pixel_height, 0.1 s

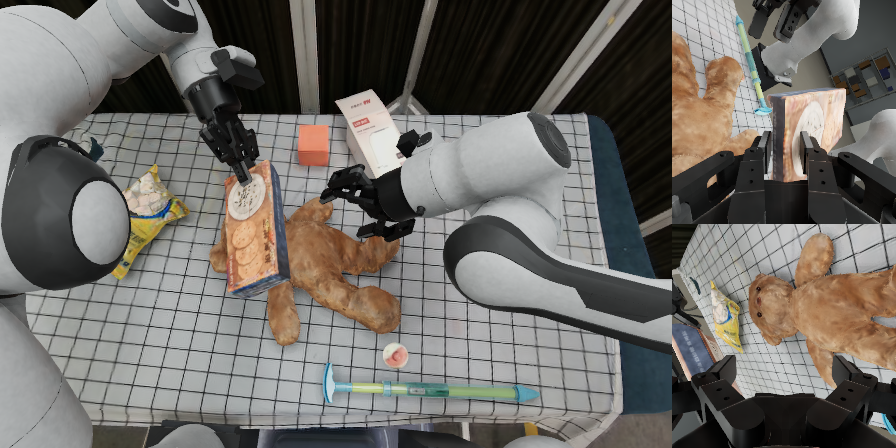R 19 600 257, -66 75 5, 68 62 -40, 85. L -141 585 327, 42 36 -83, -32 -80 -51, 25. Camera 841, 1 93 37, 100 -1 0

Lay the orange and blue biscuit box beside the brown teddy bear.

R336203273515464526500 L259167251500502497475
